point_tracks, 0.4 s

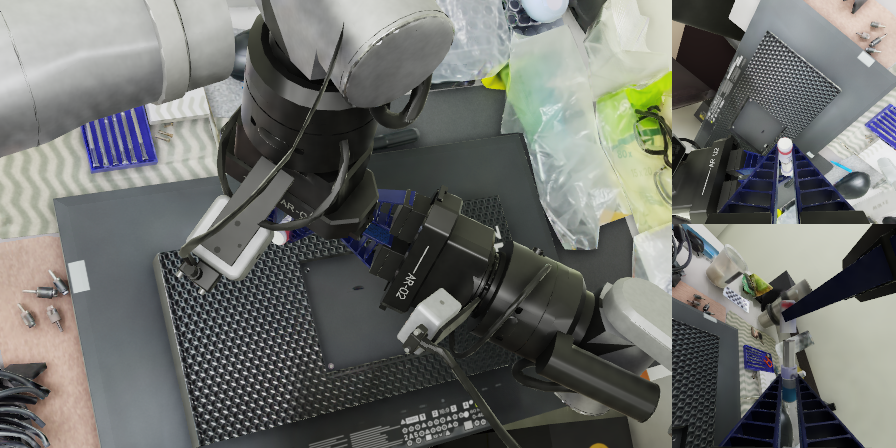R -11 -19 748, -92 -39 -5, 35 -75 -57, 15. L -42 4 691, -18 50 85, -82 -55 15, 15. Camera 847, 33 -29 -90
0: (448.6, 256.1, 0.753)
1: (316.3, 217.6, 0.758)
2: (330.0, 186.7, 0.738)
10: (307.3, 142.1, 0.590)
11: (266.6, 216.8, 0.694)
12: (302.2, 241.0, 0.689)

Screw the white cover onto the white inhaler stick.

0: (448.9, 255.7, 0.754)
1: (319.7, 210.6, 0.754)
2: (327.5, 193.1, 0.743)
10: (316.3, 133.6, 0.603)
11: (282.2, 214.1, 0.705)
12: (302.1, 227.3, 0.703)
